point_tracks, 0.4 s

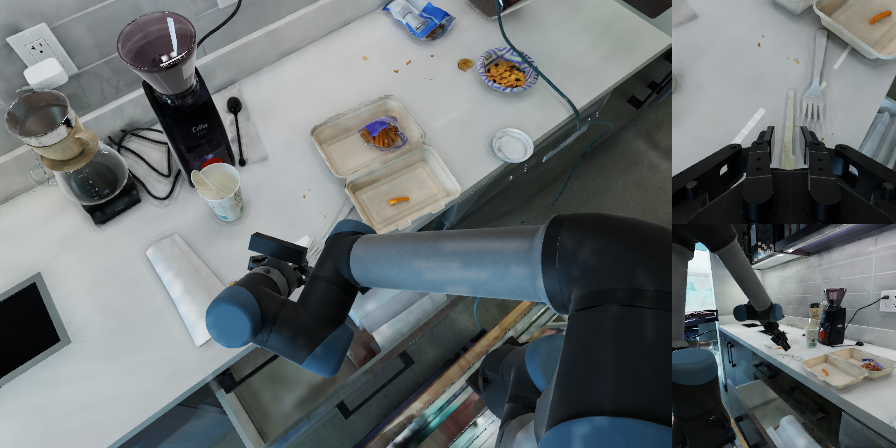R -82 76 848, 19 -18 97, 95 29 -14, 26. Camera 841, 0 -44 -90
0: (274.0, 281.0, 0.732)
1: (283.4, 259.0, 0.851)
2: (305.1, 266.0, 0.845)

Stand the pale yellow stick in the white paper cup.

0: (274.1, 281.6, 0.739)
1: (282.6, 259.2, 0.858)
2: (307.3, 267.6, 0.851)
